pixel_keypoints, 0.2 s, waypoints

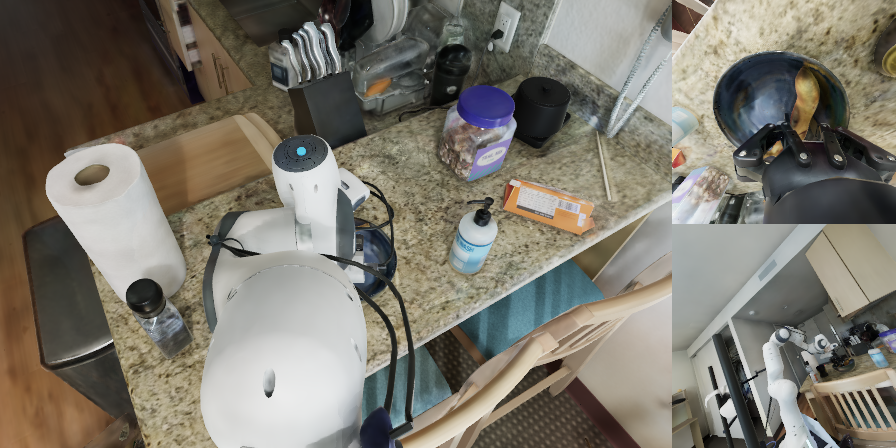R -14 71 886, 9 47 88, -99 -1 11, 40. Camera 788, 0 -61 -79

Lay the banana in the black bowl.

R484513496506556497478555497
